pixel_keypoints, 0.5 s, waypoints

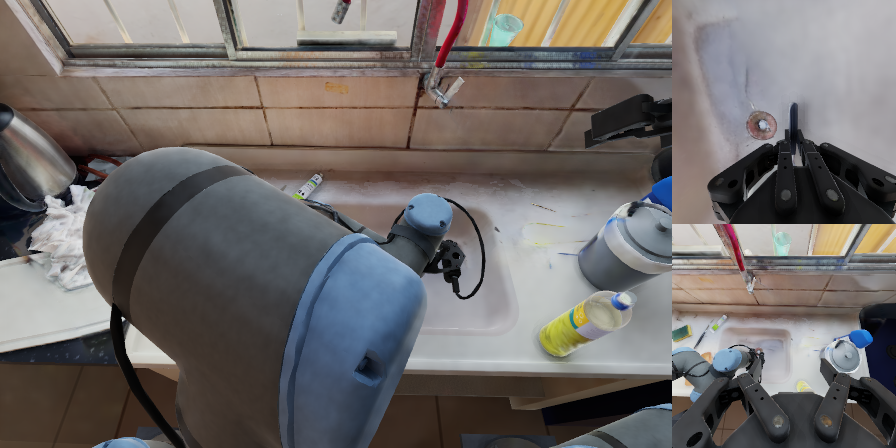R 353 -102 450, -1 8 100, 100 -1 1, 88. L 149 147 855, 0 53 85, -6 84 -53, 13. Camera 846, 0 -53 -85

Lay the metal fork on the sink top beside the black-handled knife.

L584522320573574346572560340
